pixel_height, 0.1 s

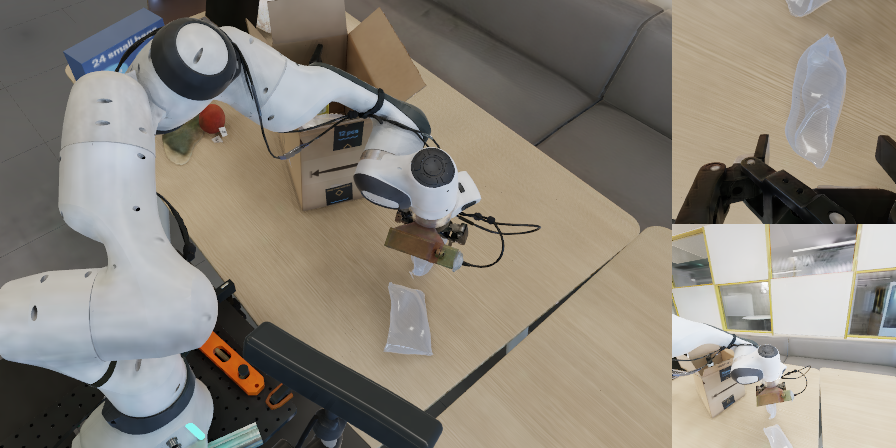R 212 975 741, 16 94 30, -91 1 42, 88. Camera 1098, 0 78 62, 100 -1 0

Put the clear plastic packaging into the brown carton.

R431236120500500500501
